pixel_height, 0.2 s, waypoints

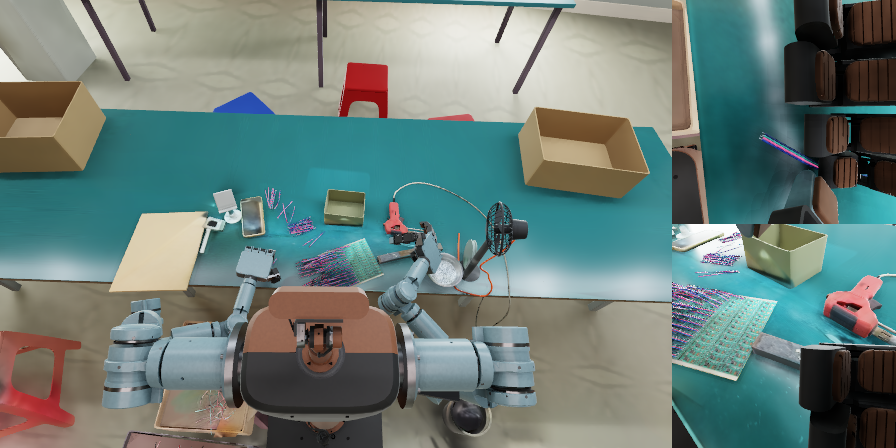R 256 1097 624, -75 58 31, -65 -61 -46, 144, tips -79 -43 124, -125 -203 92, -100 -217 86, -14 -82 62, 5 -92 53. L -226 1215 570, -4 100 -3, -23 2 97, 0, tips -72 88 94, -66 99 99, -38 89 79, -12 82 62, 8 92 54. Camera 1219, 1 85 53, 100 -2 0

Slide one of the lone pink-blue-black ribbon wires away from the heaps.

R405240126500500500501t500500500i500500500m500500499r500500500l500500500 L269269000499500500500t501499501i500499499m500500500r500500499l500500499
